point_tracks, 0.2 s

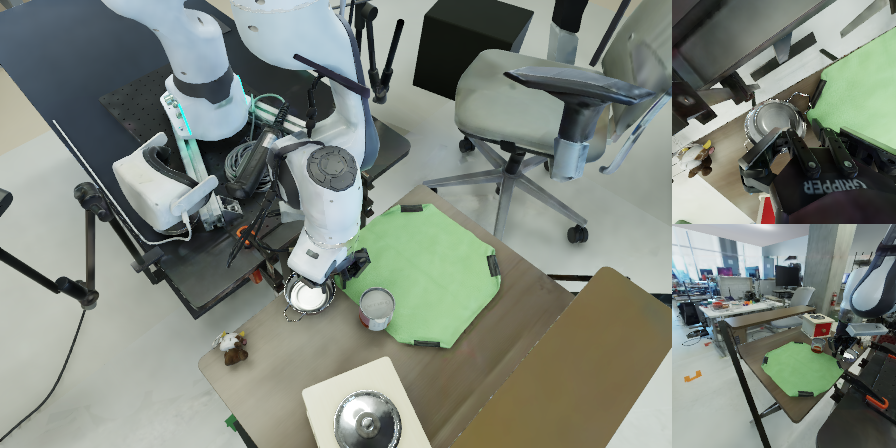R -6 119 874, 0 57 82, 97 -21 15, 36. Camera 810, 0 -57 -82
0: (332.8, 253.2, 0.776)
1: (319.1, 287.9, 0.870)
2: (346.7, 281.4, 0.879)

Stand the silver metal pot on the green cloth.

0: (332.8, 253.1, 0.776)
1: (319.9, 287.6, 0.870)
2: (345.7, 281.6, 0.878)
